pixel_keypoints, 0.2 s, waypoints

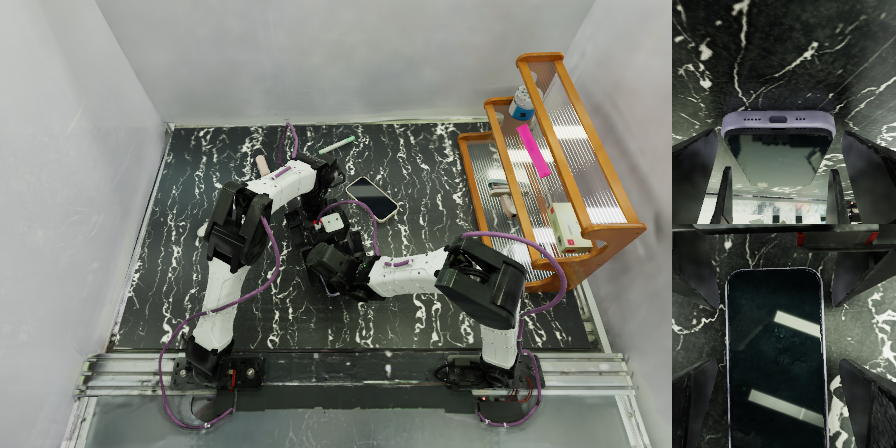R -8 94 1021, -23 -31 92, 94 -32 13, 91. L -31 56 1065, 8 63 77, 93 -33 17, 91. Camera 958, -3 -51 -86

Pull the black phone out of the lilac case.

R509589501475569501518545502 L483488499508521499468543499
